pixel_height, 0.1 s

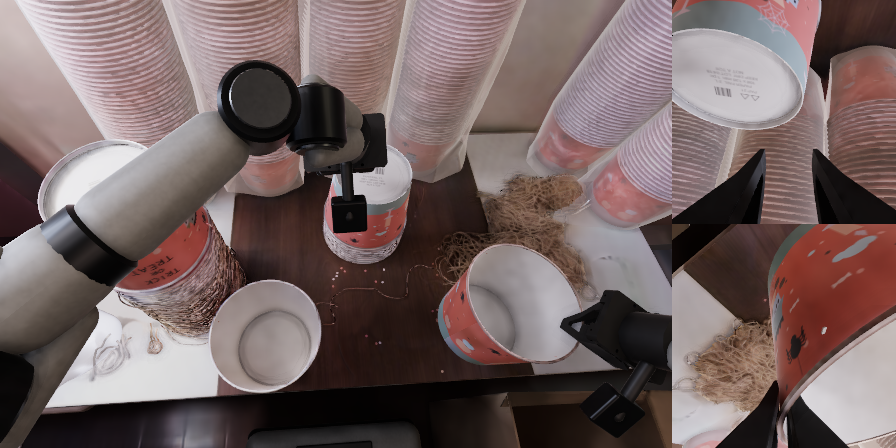R 339 491 108, -19 92 34, -83 -33 44, 4. L 26 421 334, 4 88 47, -100 8 -6, 29. Camera 693, 3 88 47, 100 -4 0

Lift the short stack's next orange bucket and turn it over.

R576331193502500486498 L342149268500500517501
